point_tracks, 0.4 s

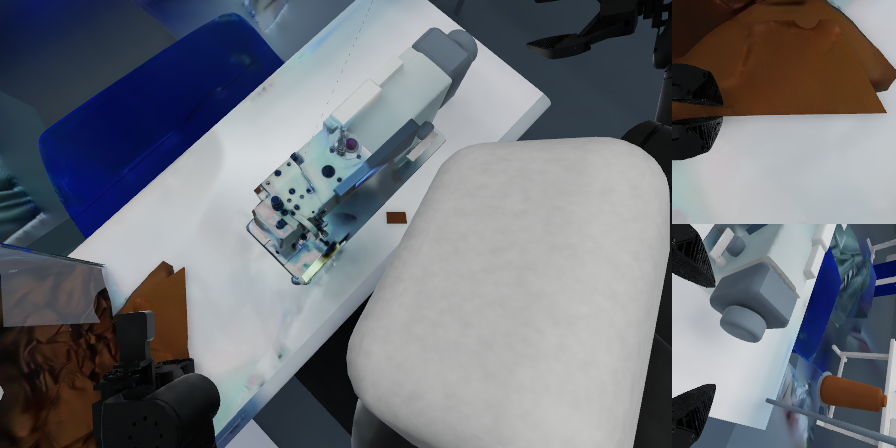R 347 -363 727, -79 -8 61, 26 -94 20, 92. L -306 277 797, -3 7 100, 100 -8 4, 9. Camera 872, 0 -21 -98
0: (606.6, 7.7, 0.654)
1: (522.1, 50.3, 0.715)
2: (532.1, -2.0, 0.738)
10: (157.5, 382.8, 0.677)
11: (189.6, 362.3, 0.797)
12: (175.0, 363.7, 0.796)

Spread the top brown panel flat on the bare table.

10: (197.3, 370.2, 0.685)
11: (224.9, 354.3, 0.804)
12: (215.5, 351.5, 0.805)
